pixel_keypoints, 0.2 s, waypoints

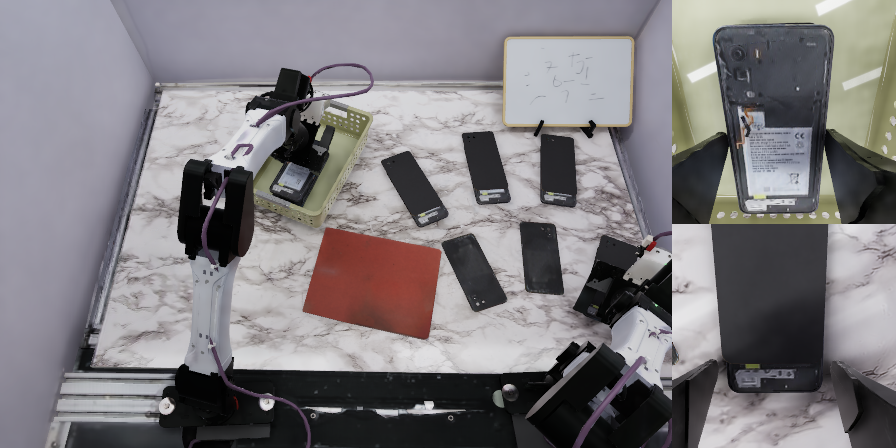R 522 161 949, 28 -10 95, 90 37 -23, 92. L -78 -138 1093, 20 8 98, 92 33 -21, 75. Camera 940, -2 -49 -87

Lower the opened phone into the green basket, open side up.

R787652500740606501802642499 L450395509483419511450402507
